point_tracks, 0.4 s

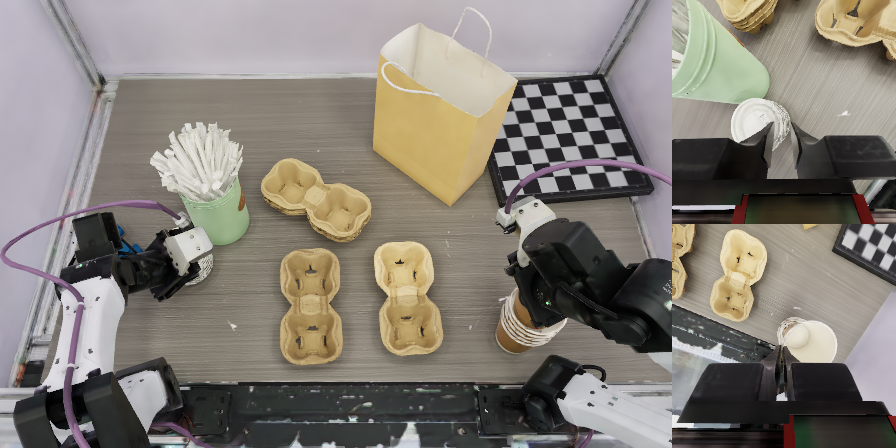R 269 102 782, -16 -8 98, 90 -43 11, 4. L -252 74 957, 58 -15 80, 50 84 -20, 26. Camera 951, -1 -49 -87
0: (575.9, 316.7, 0.664)
1: (519.0, 299.8, 0.781)
2: (533.3, 292.3, 0.784)
10: (130.1, 282.5, 0.860)
11: (196.7, 278.1, 0.952)
12: (184.8, 255.1, 0.961)

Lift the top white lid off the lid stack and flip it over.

0: (594.2, 305.5, 0.624)
1: (533.2, 291.0, 0.742)
2: (546.4, 284.1, 0.744)
10: (130.0, 282.5, 0.860)
11: (196.5, 278.0, 0.952)
12: (184.7, 255.1, 0.961)
